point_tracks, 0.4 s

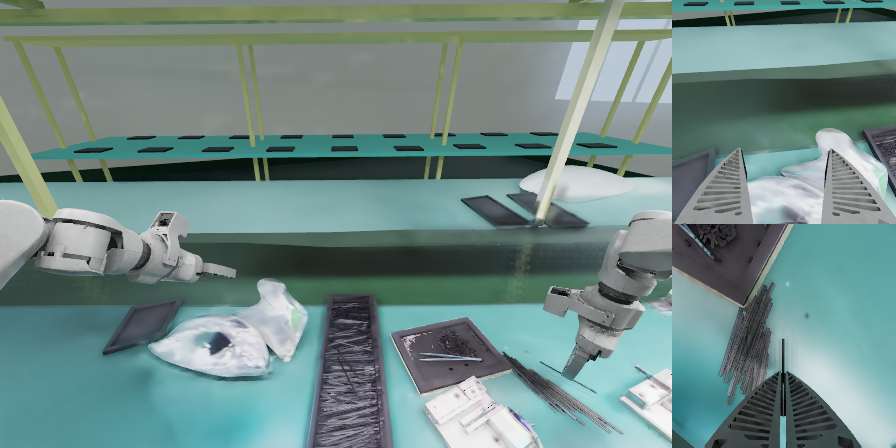R 551 353 641, 1 89 45, 73 -31 61, 2. L -320 123 693, 10 30 95, 99 5 -11, 109. Base. Camera 643, -1 -89 -45
0: (589.7, 337.3, 0.587)
1: (567.8, 376.2, 0.634)
2: (569.6, 370.1, 0.648)
10: (180.6, 264.8, 0.578)
11: (234.6, 273.7, 0.685)
12: (187.4, 270.4, 0.700)
base: (0.000, 0.000, 0.000)

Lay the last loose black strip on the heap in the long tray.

0: (590.5, 328.1, 0.573)
1: (567.8, 368.2, 0.621)
2: (569.6, 362.5, 0.634)
10: (180.6, 264.7, 0.578)
11: (234.6, 273.7, 0.685)
12: (187.3, 270.3, 0.700)
base: (0.000, 0.000, 0.001)
